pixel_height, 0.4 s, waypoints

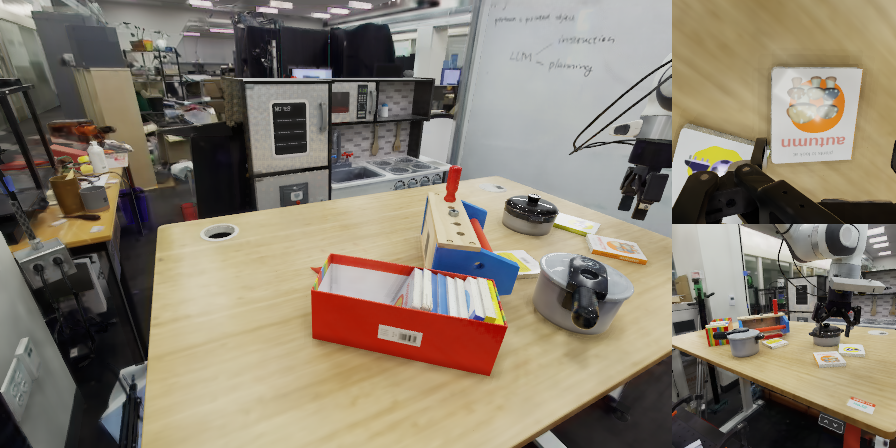R 689 303 680, -6 99 -15, -43 -16 -89, 89. Camera 392, 1 45 89, 100 -2 0

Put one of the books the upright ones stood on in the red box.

R617239026501502500499
